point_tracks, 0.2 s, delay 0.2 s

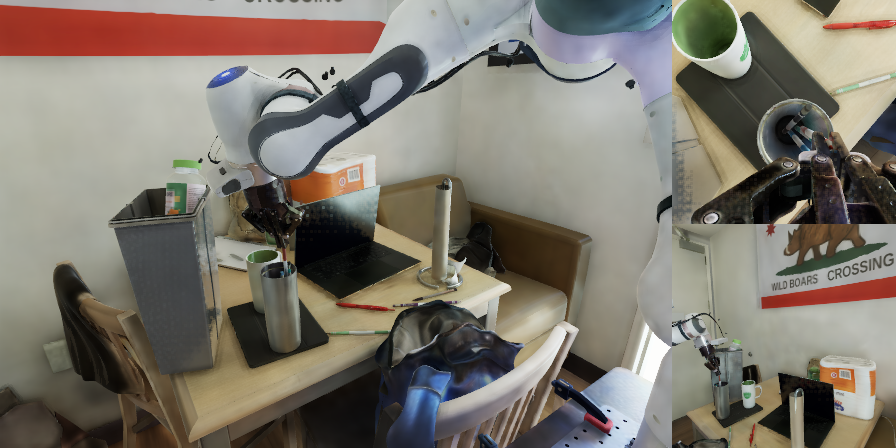R -111 35 793, 16 75 65, 95 7 -32, 7. Camera 586, -3 -93 -36
0: (266.4, 194.6, 0.716)
1: (276.5, 240.3, 0.797)
2: (288.5, 241.5, 0.789)

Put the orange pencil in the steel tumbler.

0: (261.0, 210.5, 0.725)
1: (271.6, 253.5, 0.808)
2: (280.4, 254.7, 0.802)
